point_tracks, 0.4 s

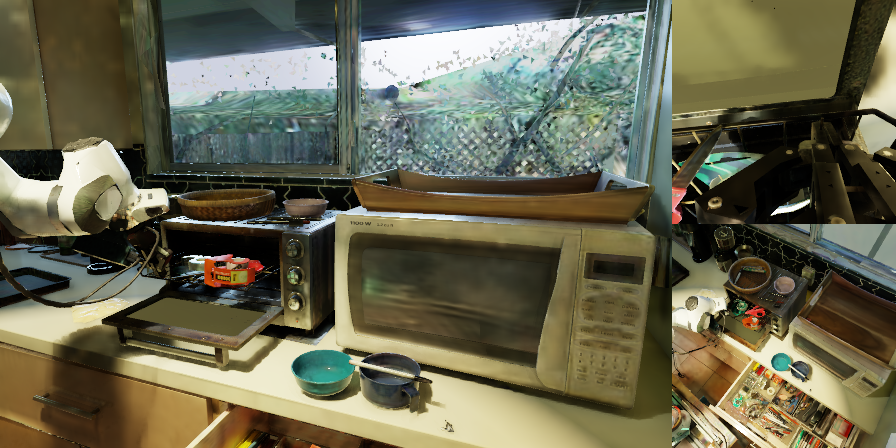R -406 112 958, 12 74 66, -91 -18 38, 3. Camera 436, -1 -98 -19
0: (138.1, 234.9, 0.879)
1: (164.5, 273.7, 0.954)
2: (156.9, 271.4, 0.963)

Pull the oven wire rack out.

0: (127.1, 236.6, 0.852)
1: (152.3, 278.9, 0.921)
2: (145.7, 276.9, 0.929)
